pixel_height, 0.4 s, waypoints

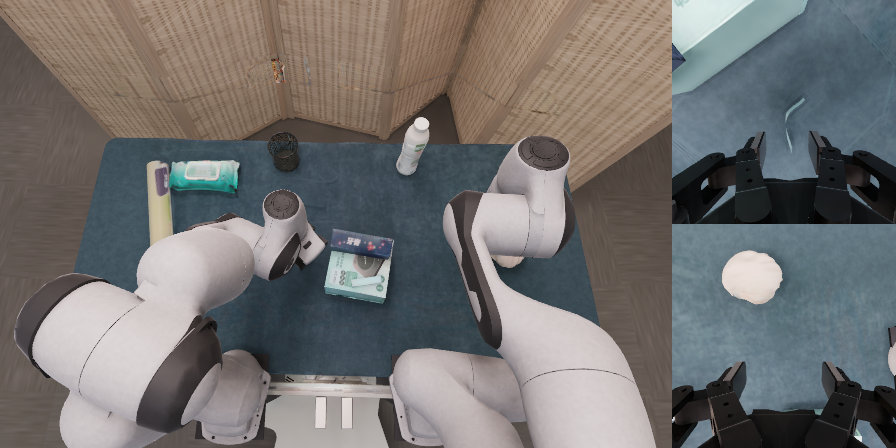R 349 813 286, 14 99 -2, -19 0 -98, 66. L -102 1025 299, 0 100 0, -68 0 -73, 38. Camera 1103, 1 94 35, 100 -1 0

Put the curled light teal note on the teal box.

R490231290 L297255057500502500500
